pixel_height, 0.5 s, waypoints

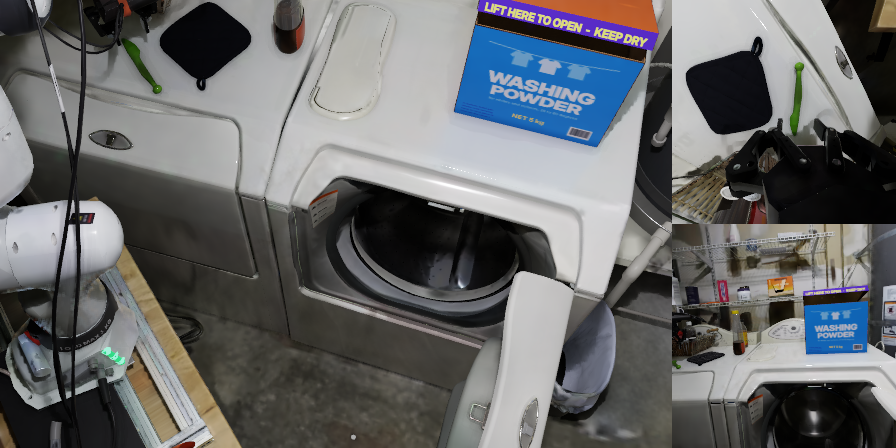R -413 1037 1016, -2 100 3, -84 0 -55, 55. Camera 1113, 0 87 49, 100 0 0

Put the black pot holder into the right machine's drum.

R167040084497437496499
